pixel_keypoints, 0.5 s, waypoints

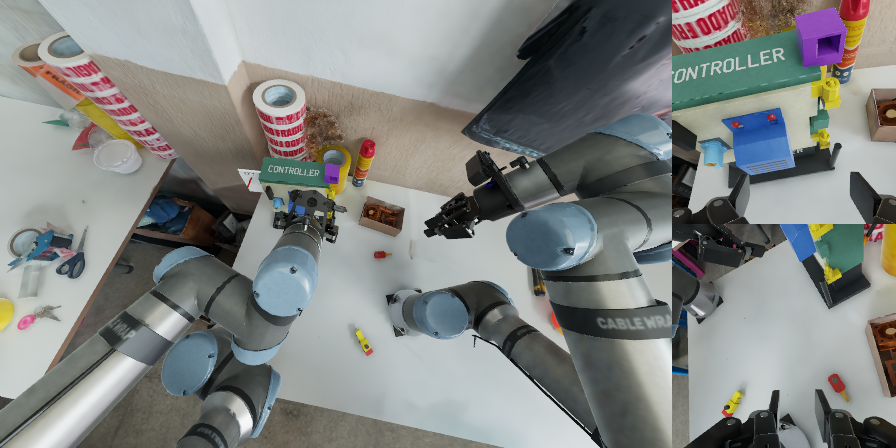R 230 9 487, -60 41 69, 38 -62 69, 33. L -68 -15 540, -2 -29 96, 96 27 10, 83. Camera 762, 7 -38 -92

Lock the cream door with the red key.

R648471500593518495594495505 L508514671525529624501490661
